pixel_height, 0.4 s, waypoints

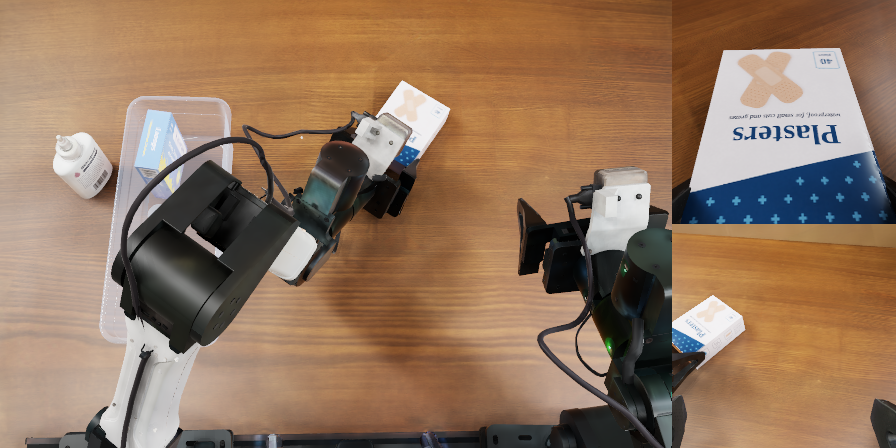R 258 701 251, -9 49 87, 99 0 10, 94. L 82 878 395, 52 46 72, 81 0 -59, 79. Camera 904, 1 95 31, 100 -1 0

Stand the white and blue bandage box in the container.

R570206203500500500501 L389127087502504505496
